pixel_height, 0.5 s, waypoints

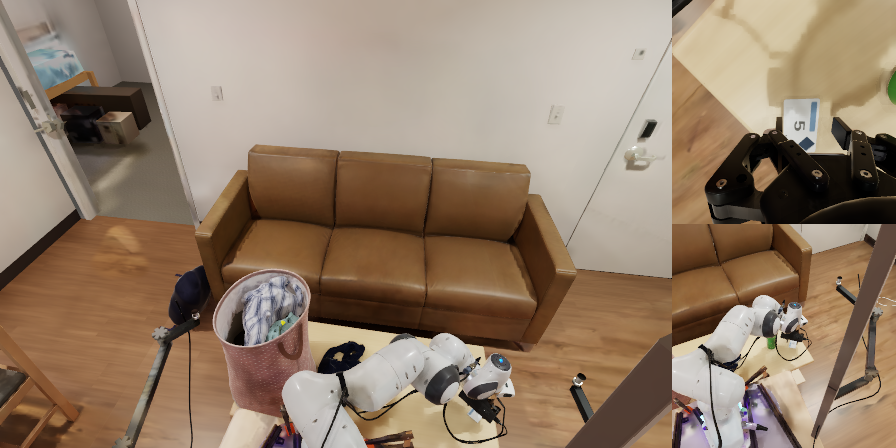R 561 1514 715, -1 100 0, -66 -1 75, 63. Camera 1548, 0 62 78, 100 0 0

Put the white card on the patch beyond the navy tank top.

R476413004500500500499
